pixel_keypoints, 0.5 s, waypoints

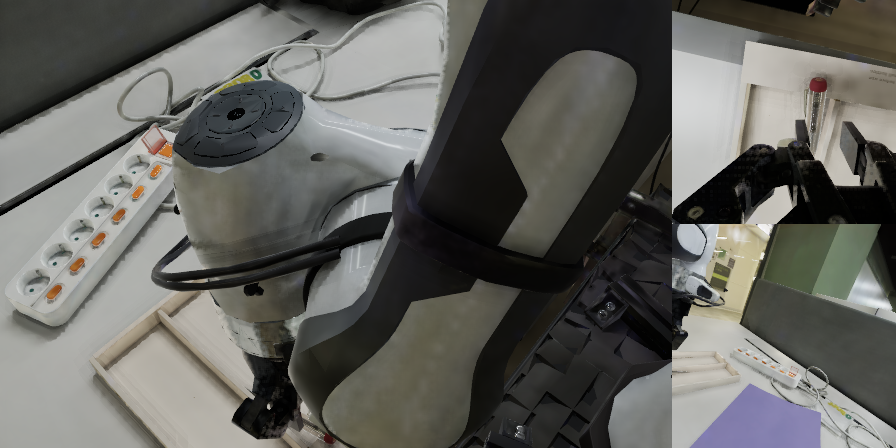R -32 172 547, 6 66 75, -53 65 -54, 31. Camera 608, 0 -64 -77

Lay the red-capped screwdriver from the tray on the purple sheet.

R456674489484734495452805490
